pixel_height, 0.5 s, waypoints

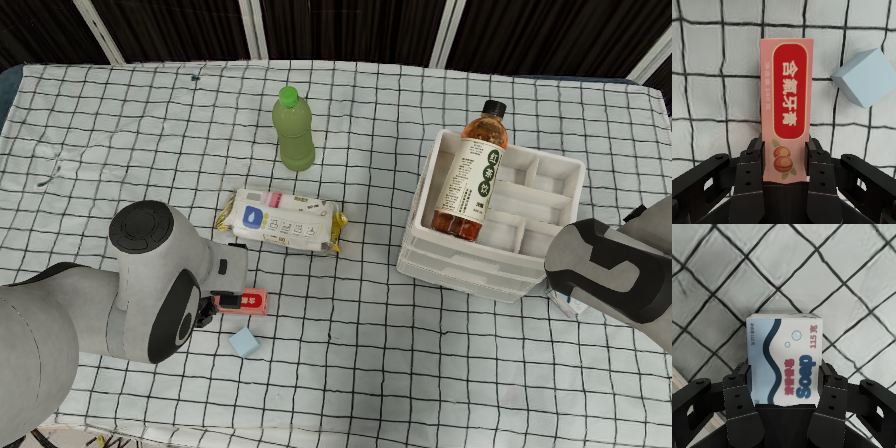R 423 838 217, 0 100 0, 63 0 -78, 51. L -213 829 194, 0 100 -1, -6 -1 -100, 31. Camera 871, 0 93 37, 100 0 0

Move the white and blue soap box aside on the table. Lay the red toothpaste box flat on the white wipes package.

R596288069500519500460 L209286091501501500469
